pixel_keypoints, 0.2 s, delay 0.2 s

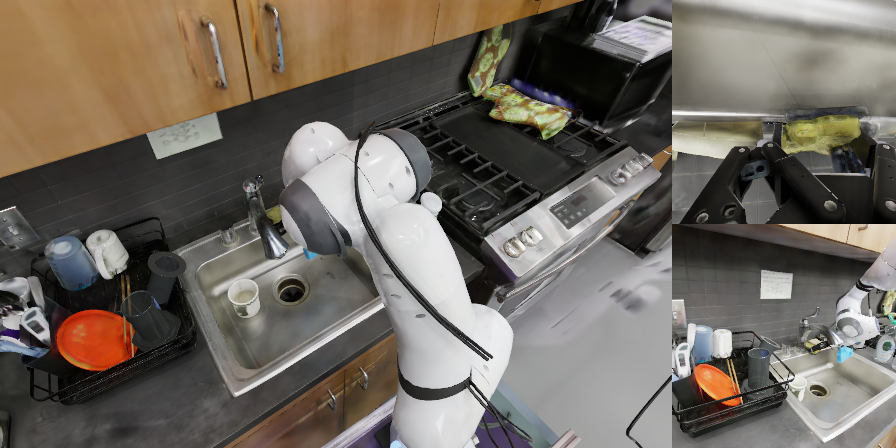R -167 -5 1154, -59 8 80, -68 50 -54, 69. Camera 972, 0 -69 -72

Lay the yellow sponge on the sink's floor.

R467493500455489497436507500
